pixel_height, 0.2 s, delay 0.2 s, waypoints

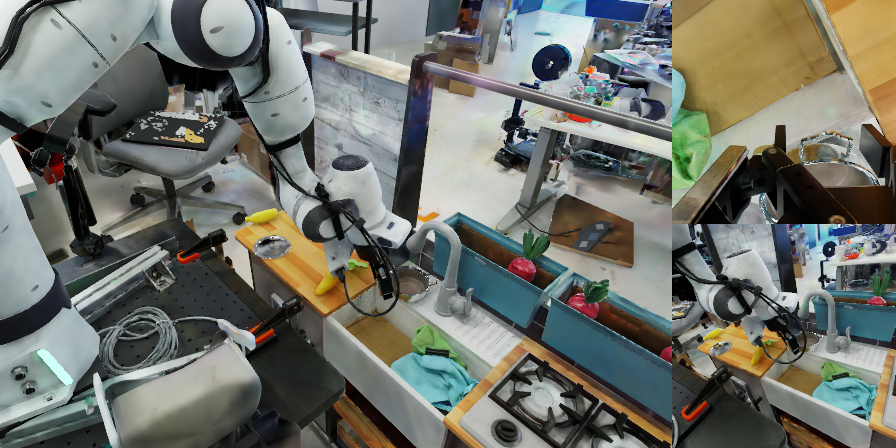R 109 721 746, 24 97 4, -19 0 98, 54. Camera 743, 0 59 81, 100 0 0

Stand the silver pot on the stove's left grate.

R383286022499501500460
